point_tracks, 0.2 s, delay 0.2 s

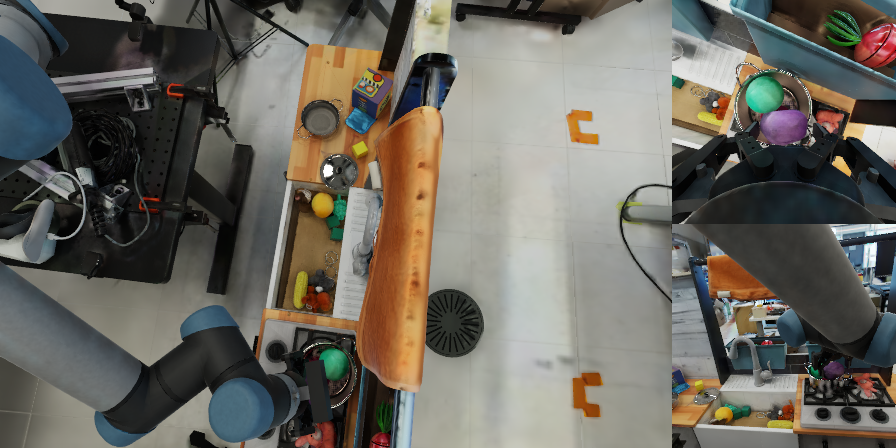R -52 327 754, 26 30 92, 18 92 -35, 83. Camera 922, 0 -21 -98
0: (287.0, 395.5, 0.644)
1: (305.9, 361.2, 0.772)
2: (314.1, 416.7, 0.736)

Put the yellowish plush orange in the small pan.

0: (282.9, 368.9, 0.617)
1: (302.8, 334.9, 0.744)
2: (307.1, 391.4, 0.715)
